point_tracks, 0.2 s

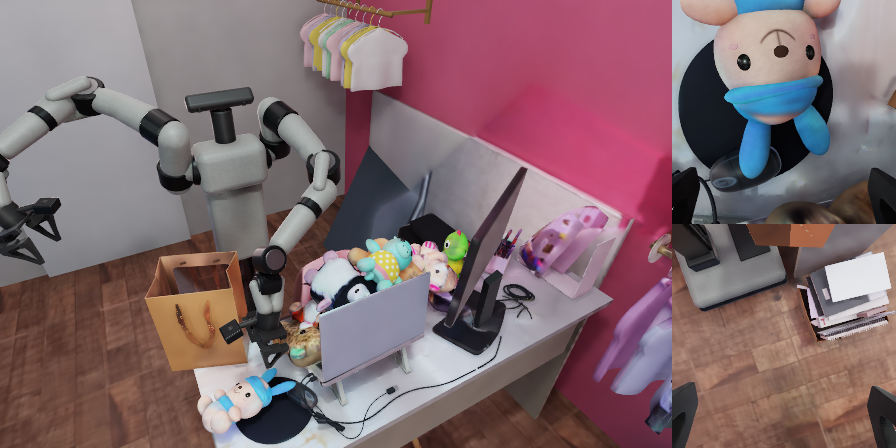R -702 59 983, 40 72 56, 14 56 -82, 89. L -184 315 1002, -21 88 43, -53 -47 70, 89. Base. Camera 1013, 0 -83 -56
0: (5.0, 211.8, 0.916)
1: (57.1, 235.3, 1.028)
2: (37.0, 262.6, 0.939)
10: (268.5, 313.2, 0.950)
11: (253.3, 336.5, 1.040)
12: (271.1, 366.9, 0.964)
base: (0.000, 0.000, 0.000)

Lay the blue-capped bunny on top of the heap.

0: (5.0, 211.9, 0.916)
1: (57.0, 235.3, 1.028)
2: (36.9, 262.7, 0.939)
10: (268.0, 316.6, 0.956)
11: (252.8, 339.1, 1.047)
12: (270.6, 370.0, 0.970)
